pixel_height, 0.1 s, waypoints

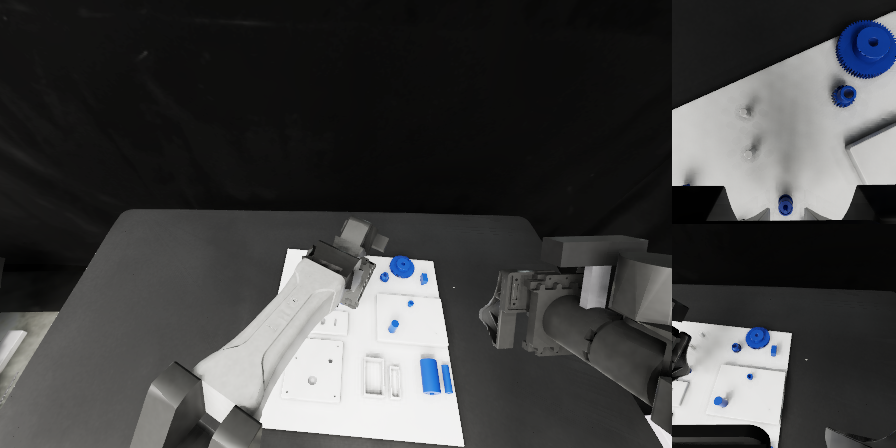R 275 399 159, -5 66 75, 100 0 6, 73. L 43 592 271, 21 89 40, 88 1 -48, 29. Camera 632, 3 77 63, 100 -4 0

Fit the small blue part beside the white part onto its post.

R509316232 L343300028499498501501
